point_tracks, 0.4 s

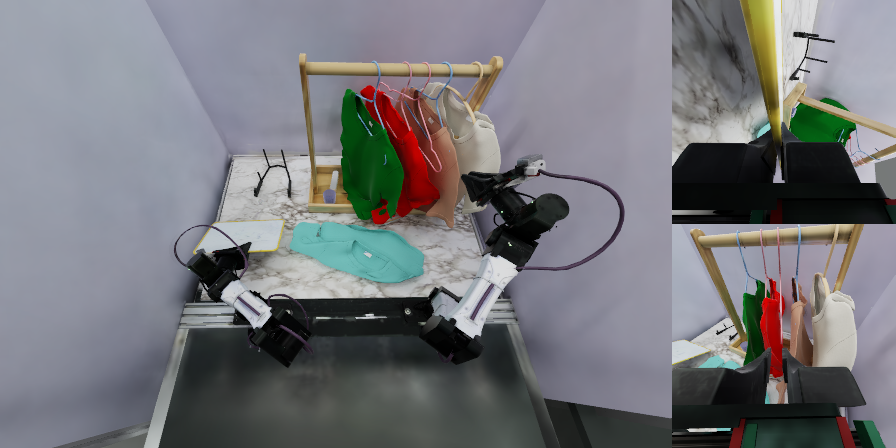R 358 -130 667, -41 -84 36, 91 -35 22, 20. L -326 78 912, -1 -54 84, -3 -84 -54, 4. Camera 952, 0 -49 -87
0: (499.7, 212.3, 0.624)
1: (464.7, 177.5, 0.662)
2: (476.4, 172.9, 0.671)
10: (235.8, 268.2, 0.811)
11: (245.7, 242.9, 0.905)
12: (247.2, 248.1, 0.918)

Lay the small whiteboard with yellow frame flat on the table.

0: (499.6, 212.4, 0.624)
1: (464.5, 177.7, 0.662)
2: (476.5, 173.0, 0.671)
10: (236.7, 273.4, 0.816)
11: (248.3, 249.1, 0.914)
12: (249.2, 253.6, 0.924)
